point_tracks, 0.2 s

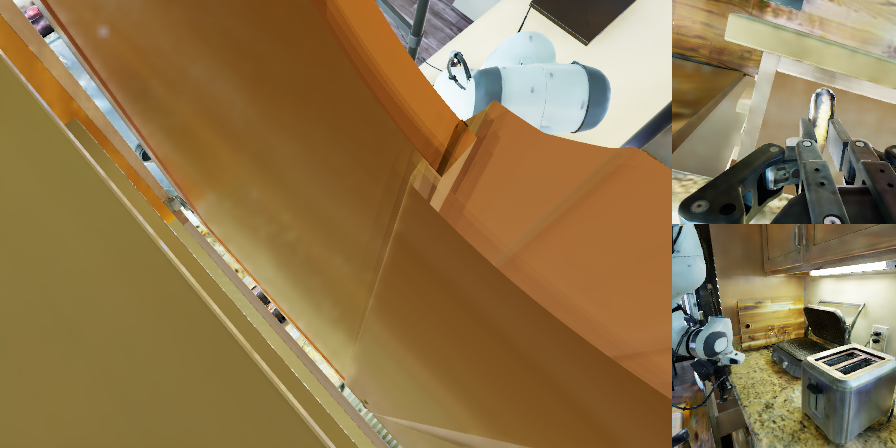R 362 238 1263, 6 30 95, 84 50 -21, 17. Camera 1484, 0 -35 -93
0: (479.8, 306.0, 1.149)
1: (463.4, 308.1, 1.267)
2: (475.7, 315.4, 1.259)

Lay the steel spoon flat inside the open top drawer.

0: (478.5, 306.4, 1.169)
1: (463.8, 312.8, 1.283)
2: (470.5, 316.8, 1.279)
